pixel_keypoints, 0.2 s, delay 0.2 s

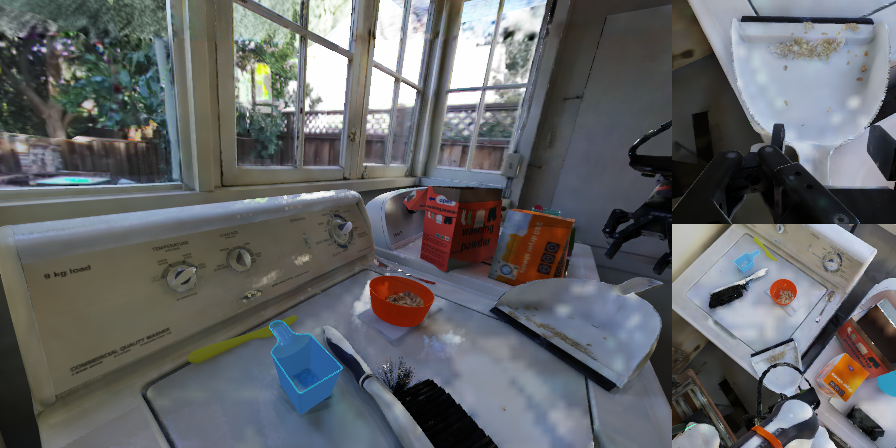R 553 70 502, -60 80 1, -36 -28 89, 64. Camera 339, 7 -96 -27

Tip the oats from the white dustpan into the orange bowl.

R838479515830566518773541507
